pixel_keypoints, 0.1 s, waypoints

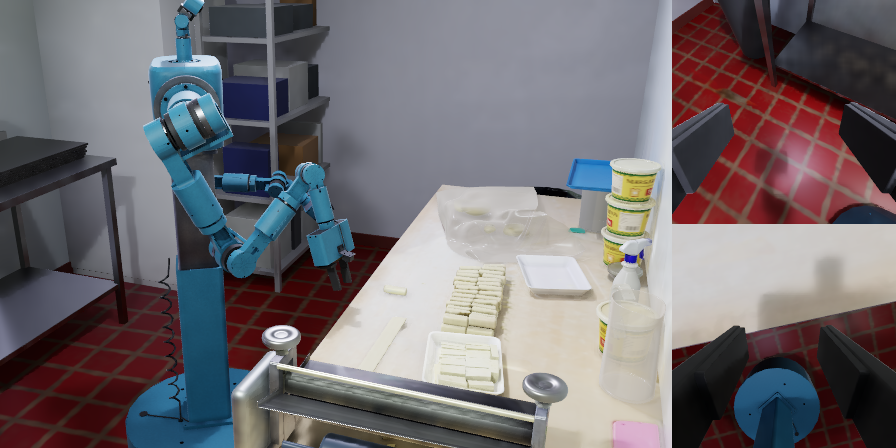R 15 155 1894, 25 95 19, -52 29 -80, 46. L -2 10 2734, 70 60 38, 19 35 -92, 72. Base. Head 0 37. Camera 876, 0 -94 -34

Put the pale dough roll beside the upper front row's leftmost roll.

R495523500511581498499592502 L477475500502510500497498500 B520502520
